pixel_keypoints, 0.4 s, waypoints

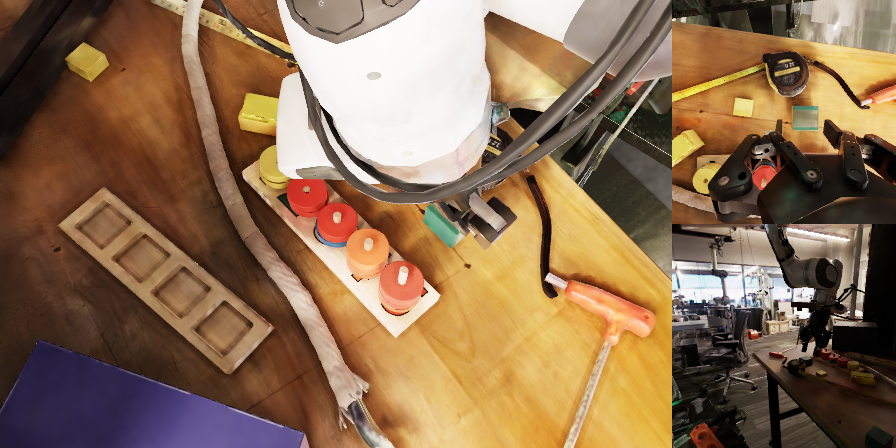R 94 -21 556, 26 23 94, 66 67 -34, 54. Camera 537, 1 -45 -89

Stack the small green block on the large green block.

R568235534553305526612380529
